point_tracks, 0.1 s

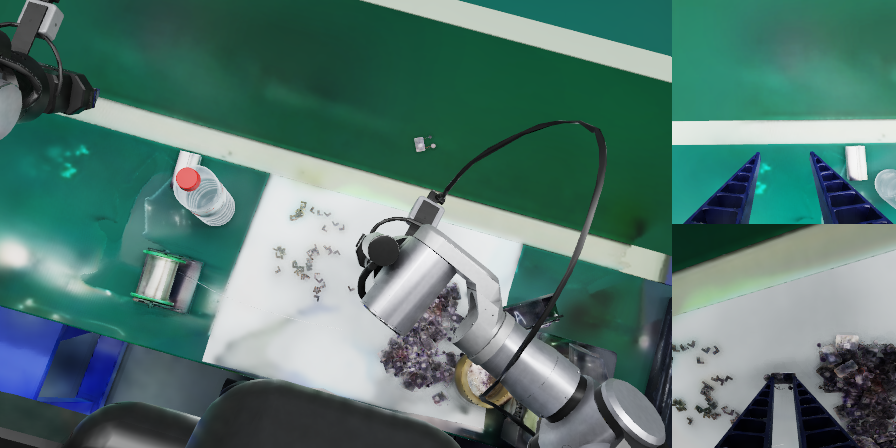R 85 60 1009, 0 -7 100, 87 50 4, 21. L -379 -204 937, 11 -27 96, 96 27 -4, 50. Camera 1056, 0 -16 -99
0: (396.5, 272.9, 0.889)
1: (378.2, 255.4, 1.008)
2: (400.2, 268.0, 1.010)
10: (33.1, 92.1, 0.822)
11: (101.9, 92.5, 0.936)
12: (57.2, 80.3, 0.939)

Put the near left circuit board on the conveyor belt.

0: (420.0, 242.3, 0.901)
1: (404.3, 224.8, 1.019)
2: (416.0, 228.6, 1.020)
10: (33.5, 92.3, 0.823)
11: (102.4, 92.7, 0.936)
12: (57.0, 80.3, 0.939)
